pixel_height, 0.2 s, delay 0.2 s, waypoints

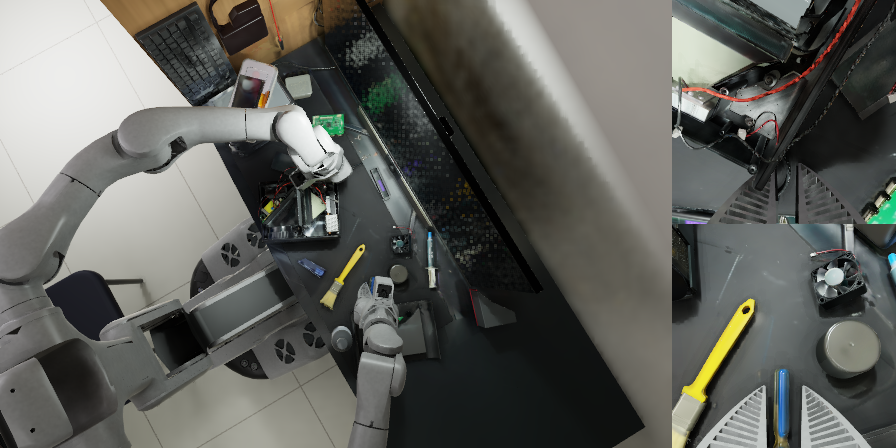R 92 1284 -40, 1 94 35, 99 4 -14, 29. L 10 1292 277, 19 98 10, -54 2 84, 18. Camera 1309, 0 99 10, 100 0 0

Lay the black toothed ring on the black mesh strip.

R372289023500501500501 L341170017500500500499
